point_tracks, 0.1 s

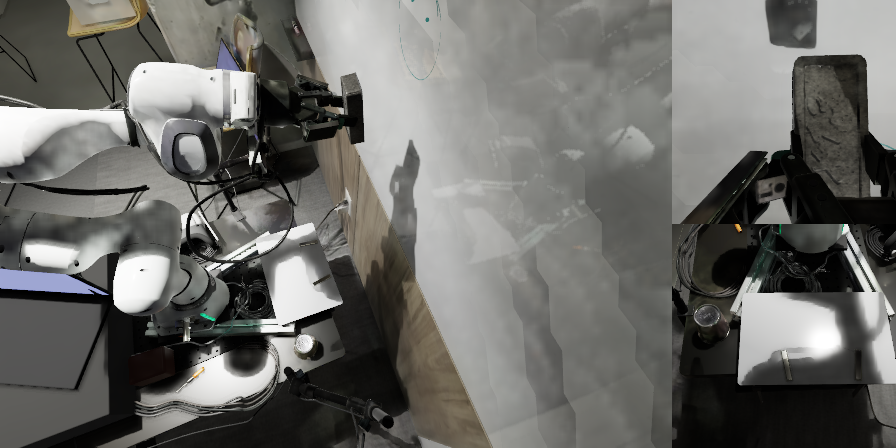R 22 -206 596, 94 -2 33, -18 -87 46, 45. Camera 1019, 0 -50 -87
0: (283.3, 104.9, 0.556)
1: (351.8, 124.7, 0.581)
2: (344.8, 99.8, 0.611)

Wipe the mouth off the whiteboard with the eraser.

0: (283.2, 117.2, 0.570)
1: (344.4, 138.2, 0.616)
2: (343.0, 127.8, 0.627)
